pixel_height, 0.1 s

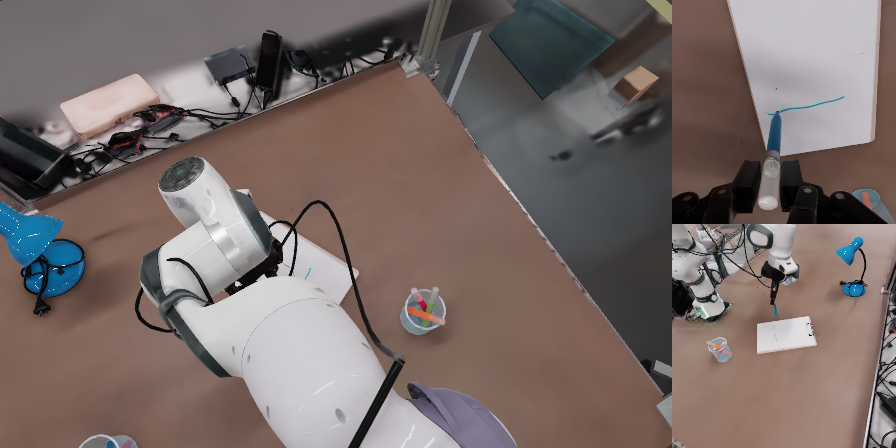R -113 898 245, 24 96 -17, 66 -3 75, 16. Camera 1084, 2 92 39, 100 -3 0

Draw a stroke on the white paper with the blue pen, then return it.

R285288199502511499484
